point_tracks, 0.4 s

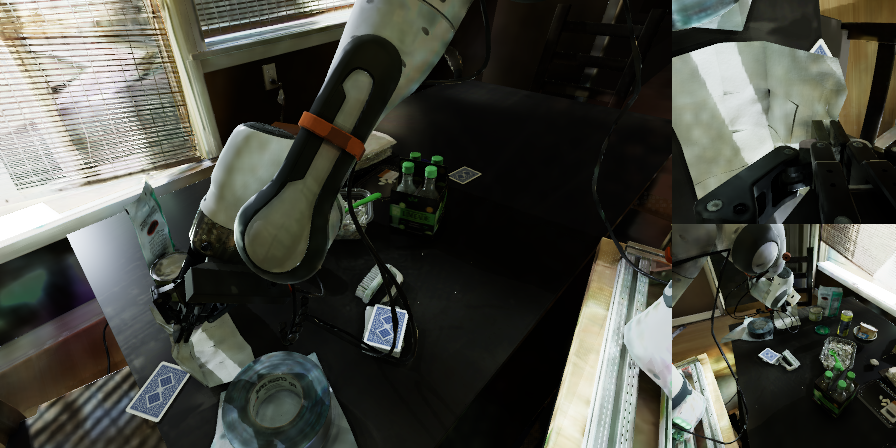R -237 169 554, -45 84 32, -74 -15 -66, 8. Camera 554, -5 -79 -61
0: (208.4, 271.7, 0.516)
1: (191.6, 332.9, 0.564)
2: (172.9, 333.8, 0.545)

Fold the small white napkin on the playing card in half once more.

0: (211.9, 270.0, 0.518)
1: (191.8, 331.3, 0.562)
2: (178.5, 331.9, 0.549)
